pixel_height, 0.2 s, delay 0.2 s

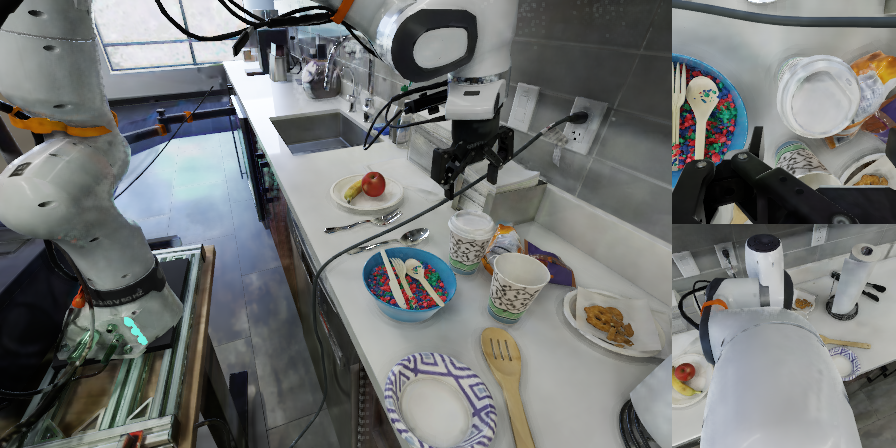R 244 305 547, 16 99 6, 94 -17 30, 88. Camera 506, -2 56 83, 100 3 0

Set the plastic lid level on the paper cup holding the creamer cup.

R468191203498500502501
